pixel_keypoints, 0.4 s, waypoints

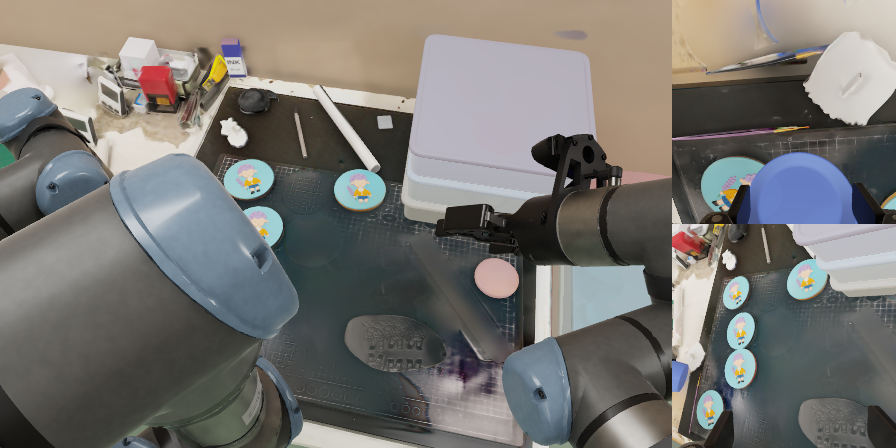R 163 17 693, -48 8 87, 85 26 45, 88. L -298 55 881, 25 60 76, 28 -80 54, 71. Camera 875, 0 -53 -85

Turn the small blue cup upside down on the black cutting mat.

R641519596539509556592540574 L311478528383517480363572491
